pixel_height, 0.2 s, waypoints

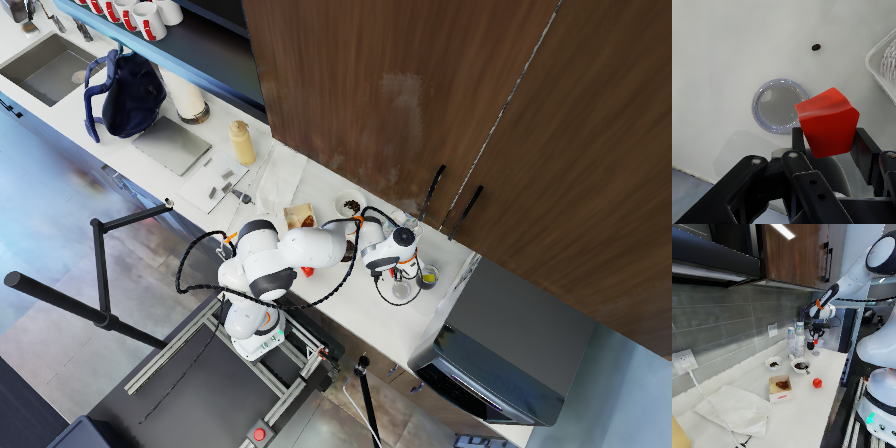R 234 1422 525, 7 100 5, 7 -5 100, 34. Camera 1602, 0 89 45, 100 0 0

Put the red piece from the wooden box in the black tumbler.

R419269185498511502467
